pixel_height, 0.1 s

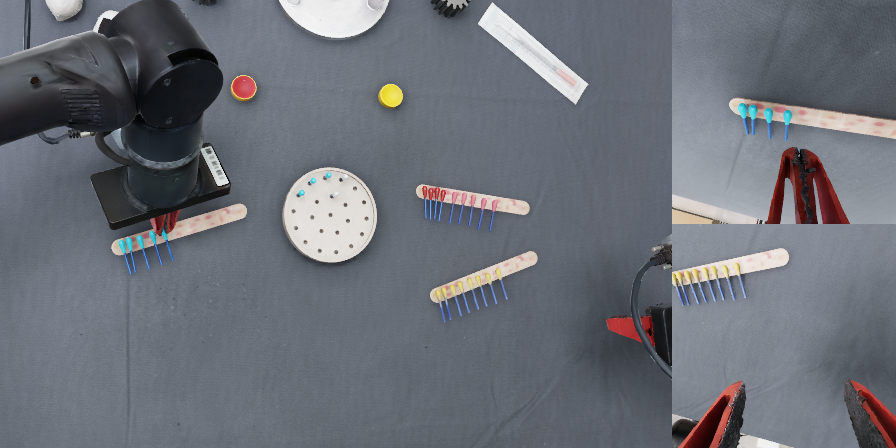R 455 593 -29, -19 98 6, 97 18 18, 49. L -4 674 64, 0 93 -37, 93 13 34, 4. Camera 719, 24 97 10, 97 -24 0

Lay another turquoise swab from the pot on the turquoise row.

R638323126500500500501 L165226040500499500496
